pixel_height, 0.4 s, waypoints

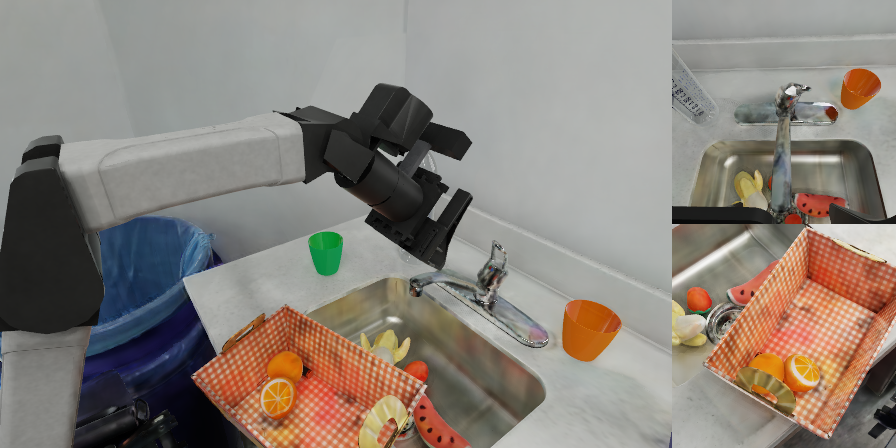R 109 306 454, 62 66 41, 54 2 -84, 74. Camera 515, -2 49 87, 100 4 0

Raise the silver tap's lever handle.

R398243234495501505501
